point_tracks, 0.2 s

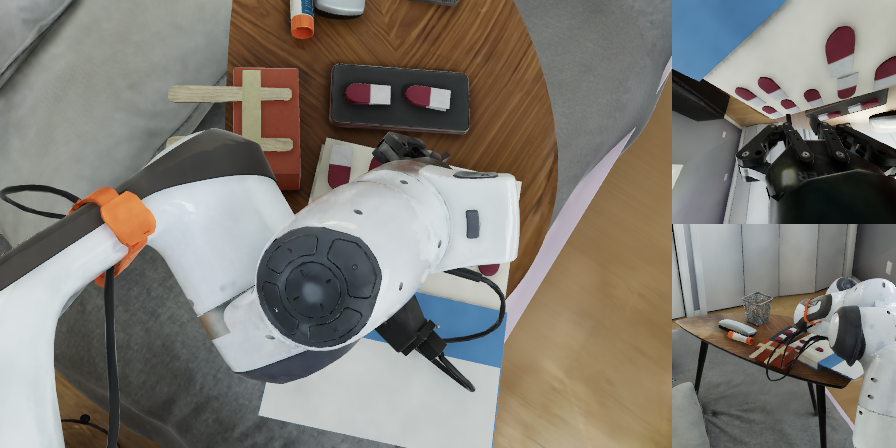R 124 -51 642, 40 -25 88, -72 -69 13, 38. Camera 629, 3 -27 -96
0: (423.8, 199.8, 0.536)
1: (475.9, 194.1, 0.639)
2: (434.7, 156.6, 0.646)

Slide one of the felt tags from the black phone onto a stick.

0: (412.9, 158.7, 0.532)
1: (474.8, 177.7, 0.630)
2: (444.1, 131.6, 0.640)
